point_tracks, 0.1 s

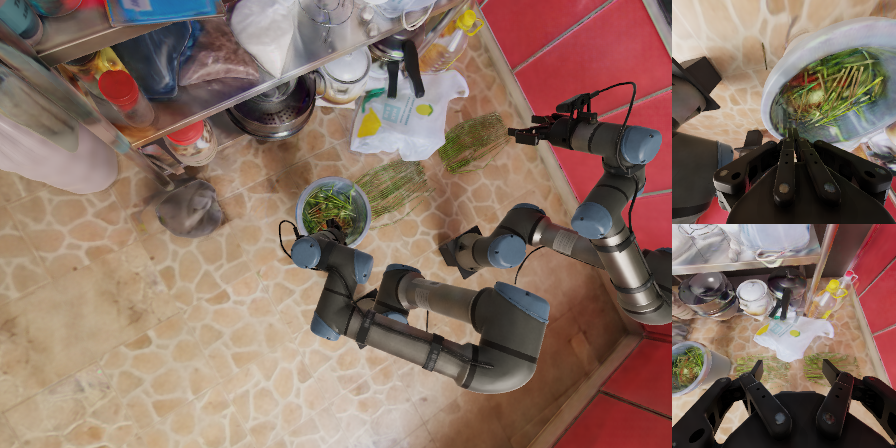R 523 -282 1002, -44 -38 81, 85 -45 26, 88. L 25 36 1133, 32 -11 94, -32 -95 0, 3. Camera 1404, 24 -8 -97
0: (560.4, 132.0, 0.905)
1: (506.1, 132.2, 0.988)
2: (533.3, 117.9, 1.016)
10: (331.4, 241.0, 1.020)
11: (342.6, 232.0, 1.133)
12: (344.8, 238.7, 1.133)

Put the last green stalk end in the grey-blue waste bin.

10: (324.4, 236.5, 1.051)
11: (336.0, 228.2, 1.164)
12: (338.2, 234.7, 1.164)
